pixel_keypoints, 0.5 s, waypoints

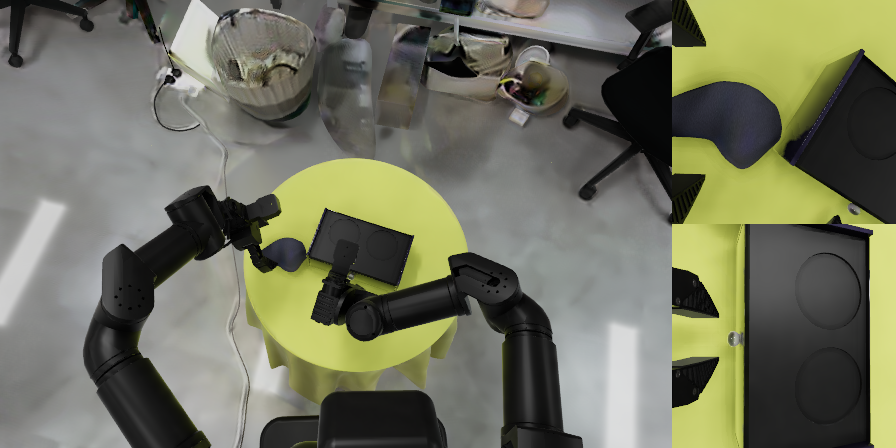R 27 159 1265, 12 2 99, 95 29 -12, 38. L -168 59 1298, 31 31 90, 25 89 -39, 108. Camera 1279, -1 -40 -92

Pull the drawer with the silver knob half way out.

R505601504498586504523598504 L414516508440568508432506506
